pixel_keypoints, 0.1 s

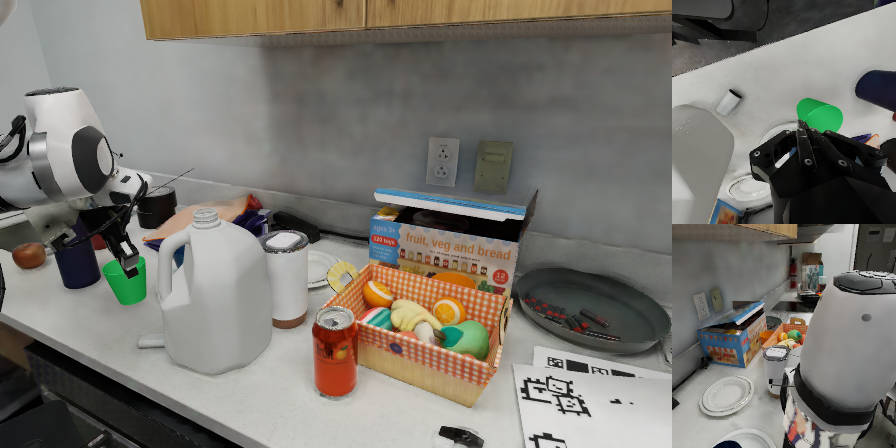R -395 90 755, 2 81 59, -71 -40 57, 3. Camera 448, -1 -93 -38

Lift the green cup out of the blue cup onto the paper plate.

R275495507299573509295568504
